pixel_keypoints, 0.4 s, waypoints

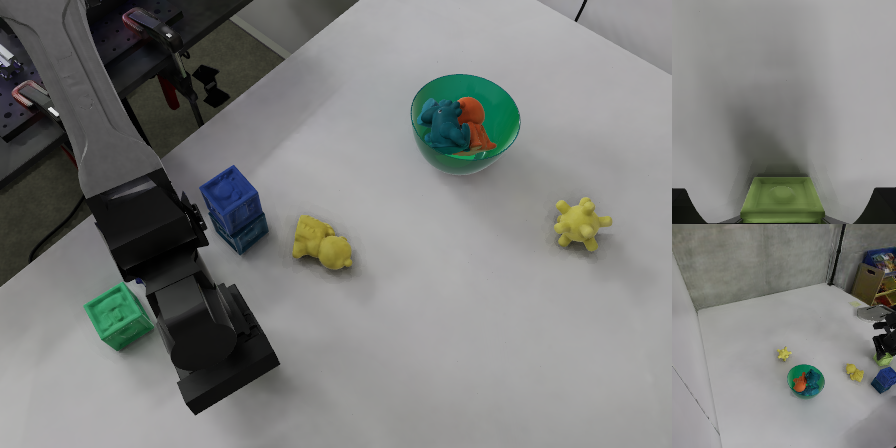R -145 140 687, 17 68 72, -85 47 -24, 45. Camera 701, 0 -46 -89

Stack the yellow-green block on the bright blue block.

R342574439402647448356687449
